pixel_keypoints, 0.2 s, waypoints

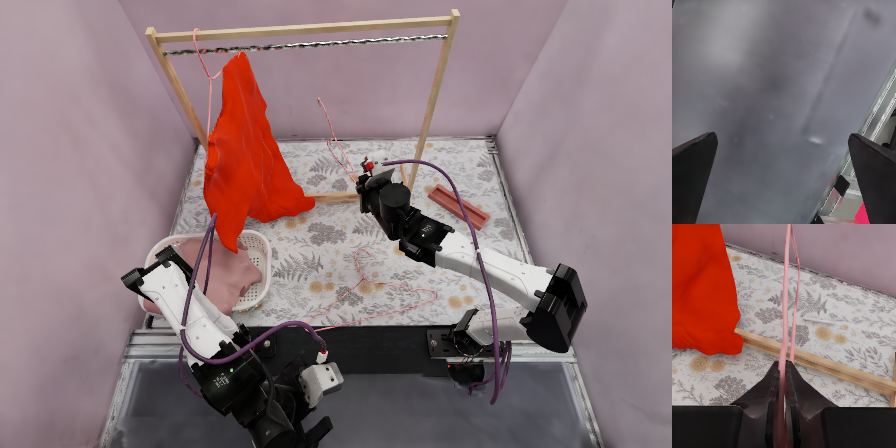R 59 -101 826, -40 -71 59, 91 -38 16, 3. L -59 388 670, 59 44 67, 42 54 -73, 93. Camera 961, -2 -51 -86

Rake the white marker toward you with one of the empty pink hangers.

R527499529505439503511436502 L426785500
